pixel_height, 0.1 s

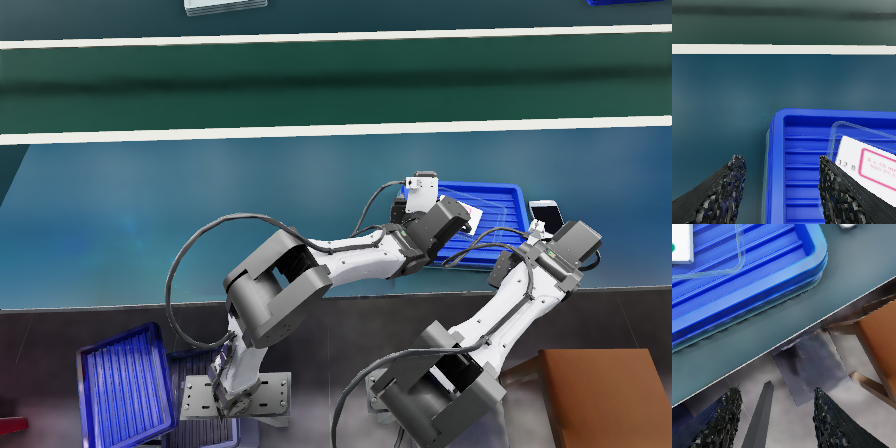R 341 714 289, 21 91 36, 87 -1 -50, 44. L 163 698 467, 9 44 89, 100 -5 -8, 45. Camera 846, 0 86 50, 100 1 0

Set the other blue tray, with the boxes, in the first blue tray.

done
